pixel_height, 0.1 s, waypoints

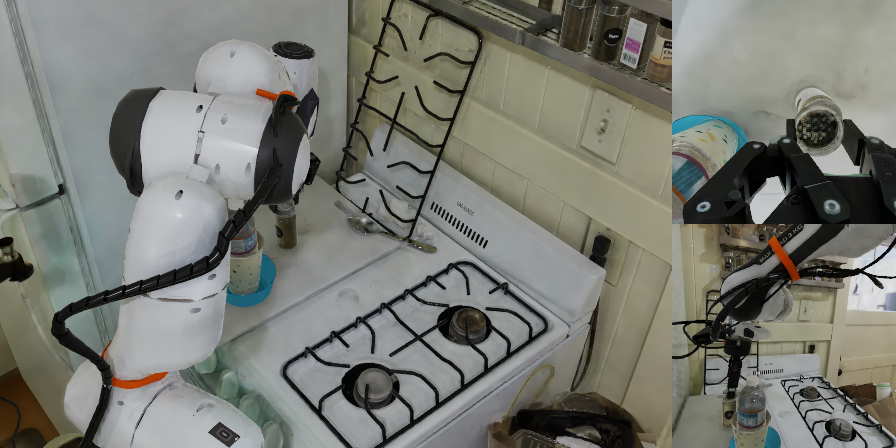R -100 933 1161, -10 99 10, 82 2 58, 42. Camera 1084, 0 65 76, 100 0 0

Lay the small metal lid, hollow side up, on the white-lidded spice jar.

R285202143502498498490
